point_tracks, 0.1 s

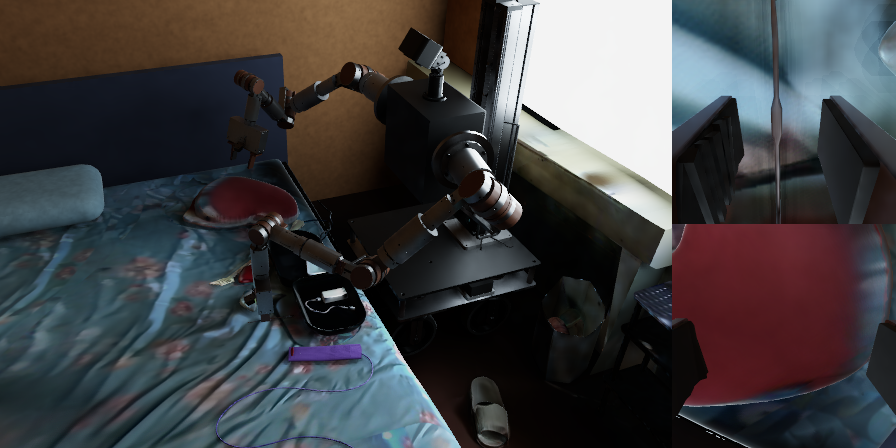R -342 -231 2259, -25 86 45, -83 -43 37, 72. L -212 265 1845, 0 83 57, -21 -55 81, 32. Camera 1290, 0 -83 -56
0: (248.3, 130.1, 2.205)
1: (252.0, 165.6, 2.242)
2: (232.5, 155.7, 2.276)
10: (261.8, 282.1, 1.777)
11: (263.6, 307.5, 1.866)
12: (265.6, 319.1, 1.824)

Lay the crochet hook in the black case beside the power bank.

10: (261.7, 282.8, 1.779)
11: (263.6, 308.4, 1.867)
12: (265.5, 319.6, 1.826)
